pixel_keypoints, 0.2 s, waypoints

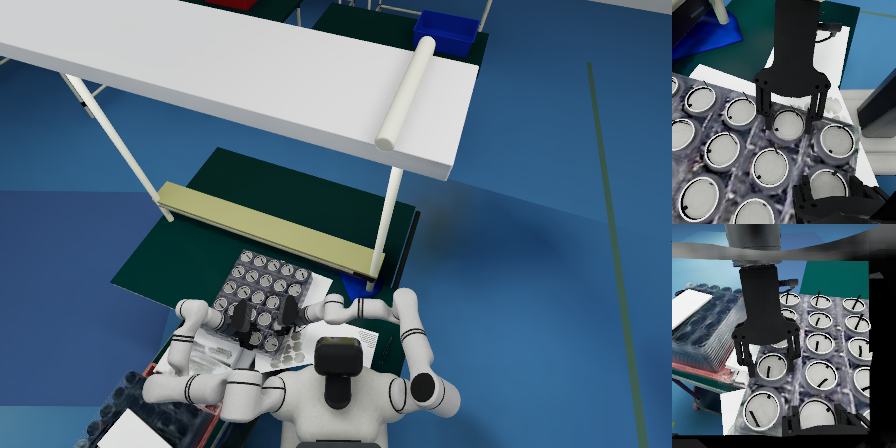R -210 372 1294, -63 36 69, 12 -83 55, 47. L -293 414 1270, 41 51 76, -2 83 -55, 53. Camera 1387, 1 -55 -84

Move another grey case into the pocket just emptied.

R461642502442666499446633505 L399656500418682504421658497
